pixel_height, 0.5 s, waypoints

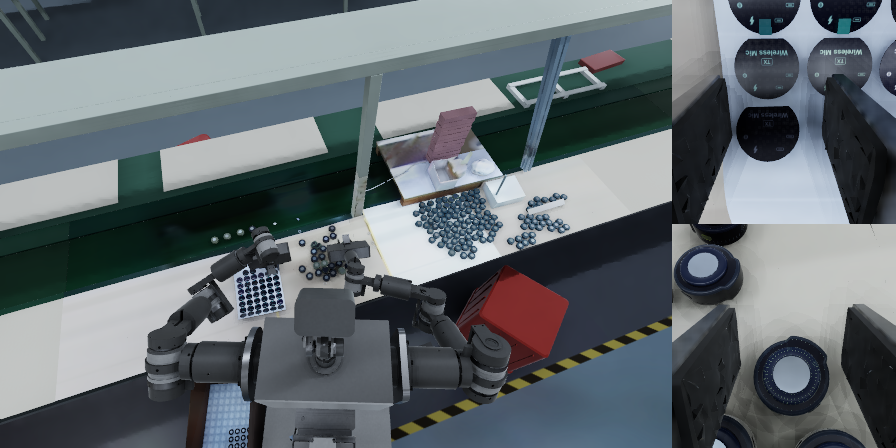R 51 1252 669, -10 71 70, 99 0 14, 37. L -234 1249 550, -2 100 5, -97 -1 -24, 33. Camera 1278, 1 86 52, 100 -1 0

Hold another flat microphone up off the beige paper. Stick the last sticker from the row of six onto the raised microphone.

R344243021500500500483 L273268025499499500484
